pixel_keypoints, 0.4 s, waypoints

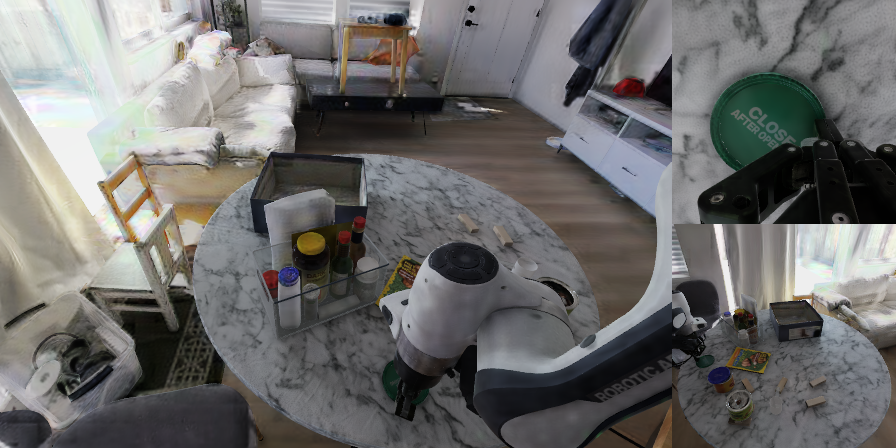R 117 305 568, -6 77 63, -37 57 -74, 2. Camera 604, 6 -78 -63

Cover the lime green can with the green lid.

R597679431581730437579744442
